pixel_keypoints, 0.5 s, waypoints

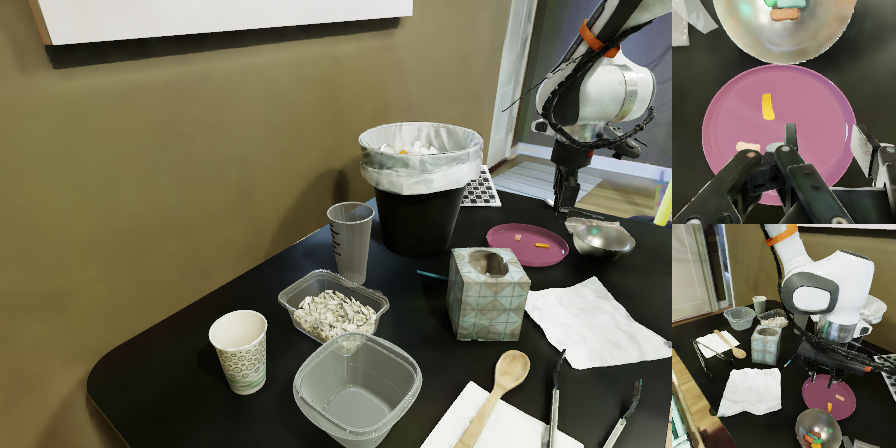R 502 -27 911, 5 89 45, -32 45 -84, 46. Camera 543, -4 -88 -46

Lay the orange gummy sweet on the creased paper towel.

R721440576709500568713517578
